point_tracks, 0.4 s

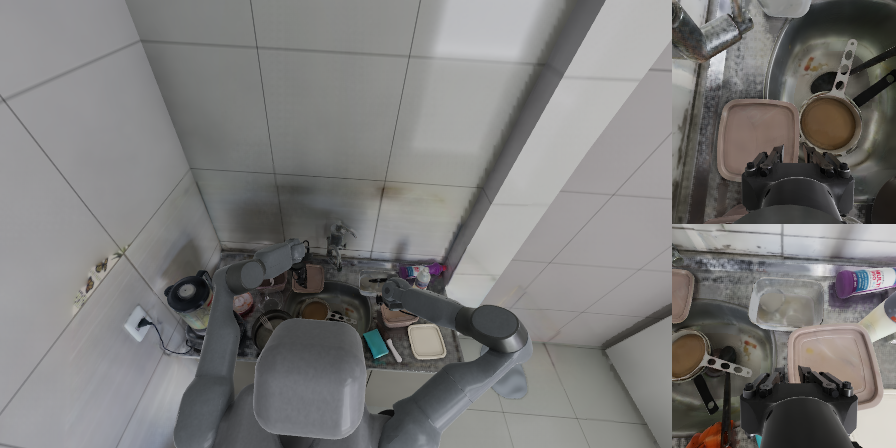R 206 347 1247, -2 38 92, 100 -1 3, 23. L -145 293 1381, 13 63 76, 5 76 -64, 33. Camera 1400, 3 -69 -72
0: (388.2, 299.3, 1.137)
1: (378.1, 303.2, 1.247)
2: (387.9, 303.1, 1.248)
10: (300.4, 271.9, 1.289)
11: (305.9, 289.4, 1.364)
12: (306.1, 279.6, 1.398)

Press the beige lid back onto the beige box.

0: (388.2, 299.3, 1.137)
1: (378.0, 303.2, 1.247)
2: (388.0, 303.0, 1.248)
10: (301.4, 273.1, 1.296)
11: (306.7, 290.7, 1.369)
12: (307.4, 280.7, 1.404)
